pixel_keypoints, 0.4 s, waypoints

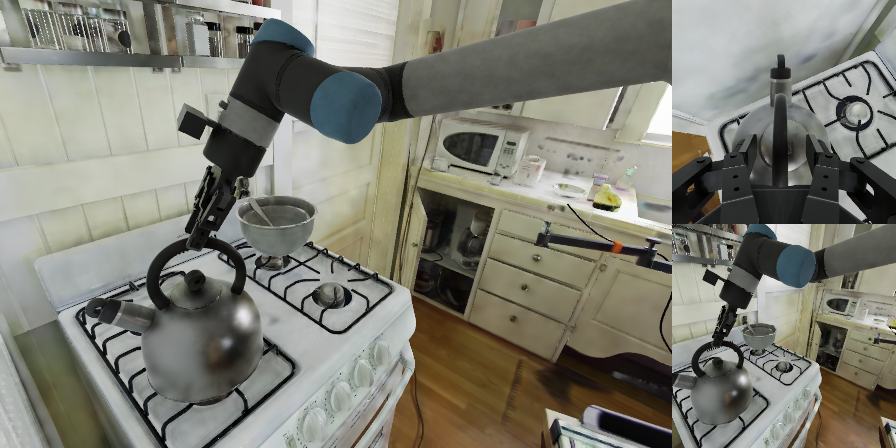R -204 11 482, -48 86 18, -41 -40 82, 44. Camera 519, 5 -90 -43

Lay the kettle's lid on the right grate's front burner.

R419390397366505444378475449
